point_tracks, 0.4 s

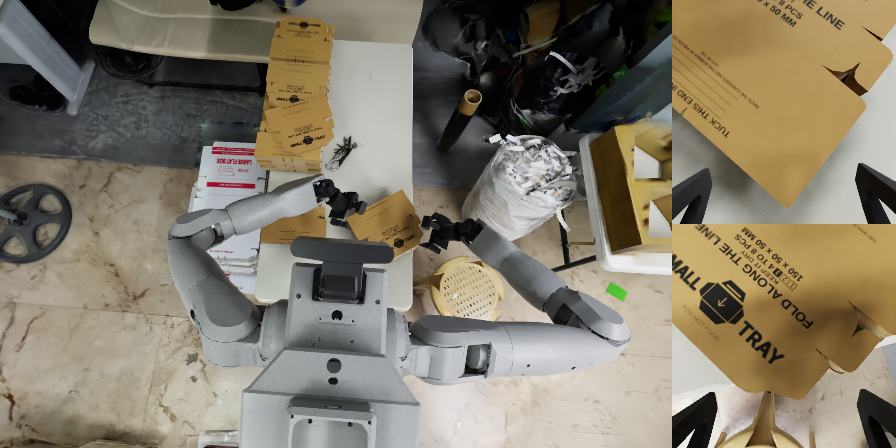R 329 36 1398, -53 6 84, 31 -91 26, 89. L 61 -27 1419, 51 45 74, -36 89 -29, 90. Camera 1470, 1 -30 -95
0: (451.2, 232.6, 1.297)
1: (421.6, 247.5, 1.384)
2: (429.1, 220.3, 1.412)
10: (336.1, 200.9, 1.331)
11: (347.3, 229.8, 1.403)
12: (357.4, 203.9, 1.435)

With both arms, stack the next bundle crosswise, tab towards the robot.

0: (451.7, 233.3, 1.297)
1: (422.1, 248.3, 1.384)
2: (429.8, 220.9, 1.413)
10: (335.7, 200.3, 1.332)
11: (346.8, 229.1, 1.405)
12: (357.0, 203.1, 1.437)
